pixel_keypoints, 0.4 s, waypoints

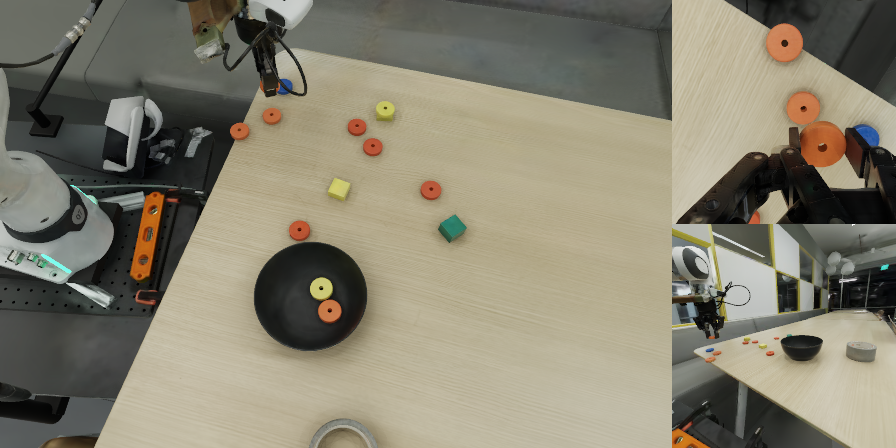R -126 -262 857, -2 47 88, -26 -86 45, 36. Camera 731, 0 -46 -89

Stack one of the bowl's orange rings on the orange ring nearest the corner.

R423253554433331558431319538
